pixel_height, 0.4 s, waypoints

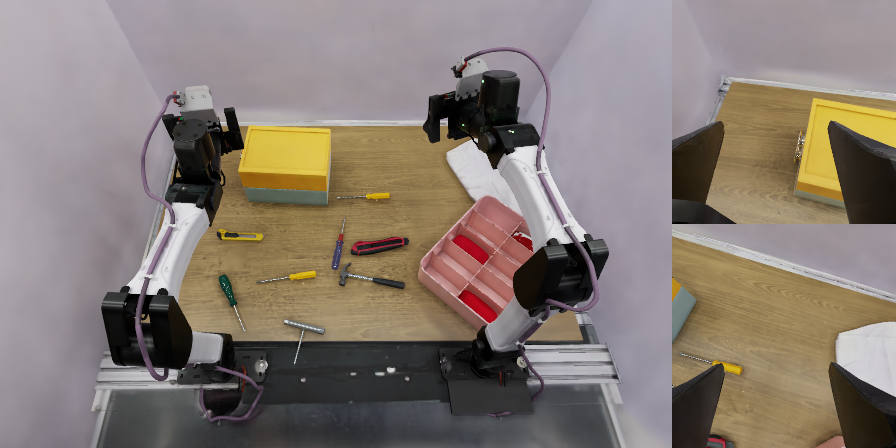R 251 660 657, -29 45 85, 94 -2 34, 86. L -278 639 619, -18 9 98, 98 2 18, 85. Camera 961, 0 87 50, 100 0 0

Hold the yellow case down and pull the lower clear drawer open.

R434120294500501500460 L212131296490496483475
